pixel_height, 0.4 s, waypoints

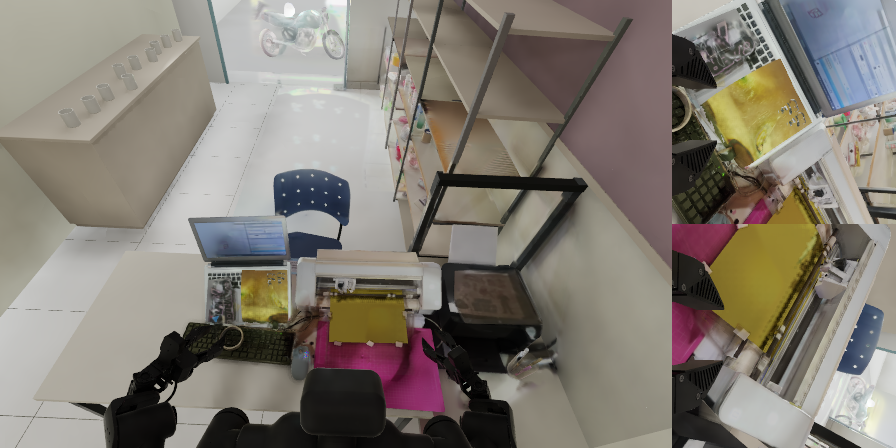R 370 1077 466, -31 47 83, 85 -24 46, 49. L -350 954 413, 32 55 78, 85 20 -49, 50. Camera 1293, 2 73 69, 100 -3 0

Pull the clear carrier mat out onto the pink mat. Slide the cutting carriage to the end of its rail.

R427336182526458467470 L256320313514520523464
